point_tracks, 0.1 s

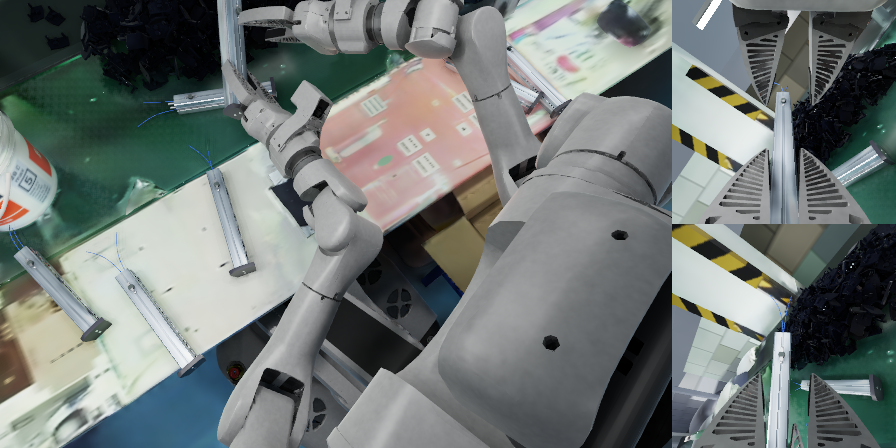R -140 -358 768, -84 -21 51, 52 2 86, 61. L -180 -277 777, -54 -74 40, 53 7 84, 39. Base. Camera 834, 0 -36 -93
0: (312.4, 25.1, 0.707)
1: (243.5, 17.3, 0.733)
2: (273.5, 36.0, 0.803)
10: (269.3, 115.1, 0.729)
11: (249.5, 79.1, 0.801)
12: (226.3, 67.4, 0.752)
base: (0.000, 0.000, 0.000)

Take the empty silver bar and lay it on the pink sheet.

0: (313.0, 24.7, 0.704)
1: (244.0, 15.2, 0.730)
2: (274.3, 35.9, 0.800)
10: (270.4, 113.5, 0.730)
11: (243.7, 73.8, 0.786)
12: (235.9, 69.6, 0.770)
